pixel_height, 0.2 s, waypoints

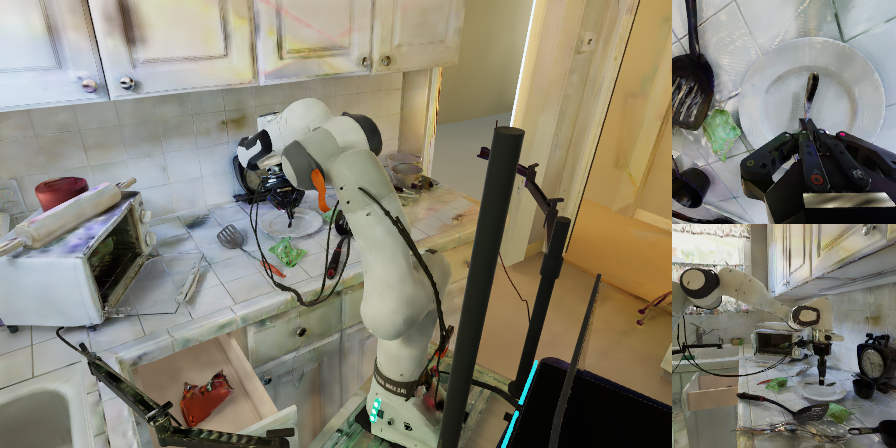R -151 676 1325, 15 99 2, -98 15 -13, 6. Camera 721, 0 47 88, 100 0 0

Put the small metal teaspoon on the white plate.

R291219032500502500494
